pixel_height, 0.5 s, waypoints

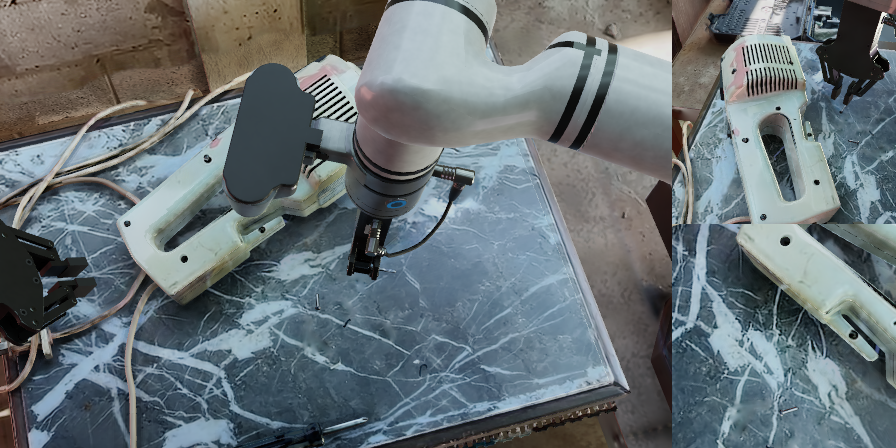R 23 744 280, -7 100 2, 17 -1 99, 14. L -193 661 225, 60 74 30, 44 0 -90, 13. Camera 790, 0 93 38, 100 0 0

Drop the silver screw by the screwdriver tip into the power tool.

R367253035497498492501 L074277128500500500499
